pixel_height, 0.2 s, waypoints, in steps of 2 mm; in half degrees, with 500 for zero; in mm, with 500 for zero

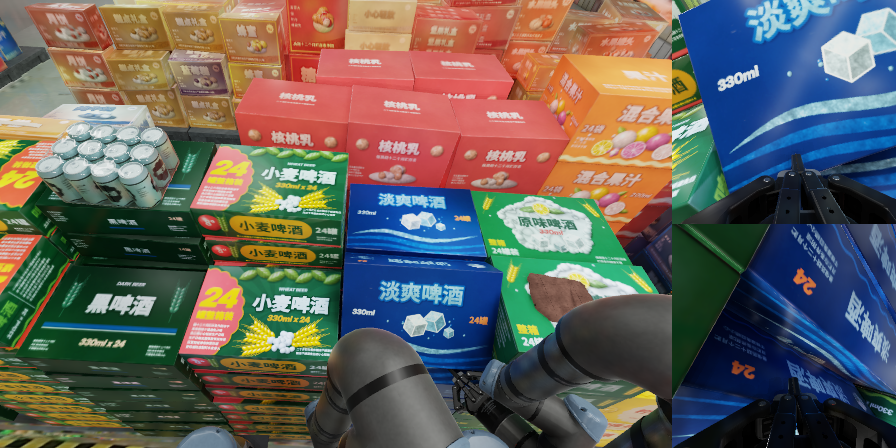R 336 931 315, -43 37 82, -73 38 -56, 0. L 122 889 324, 4 38 92, 93 32 -17, 0. Camera 1857, 2 74 67, 100 -2 0

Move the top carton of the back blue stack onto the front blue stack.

R452365473508496498501 L375362484
